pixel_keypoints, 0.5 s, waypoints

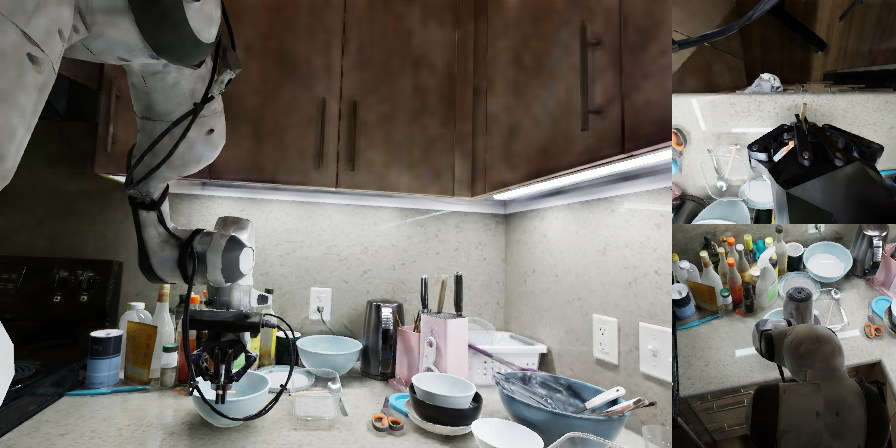R -223 335 679, -6 99 -9, -99 -6 -10, 6. Camera 404, 5 -100 8

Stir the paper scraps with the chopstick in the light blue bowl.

R422659522424748531413751520
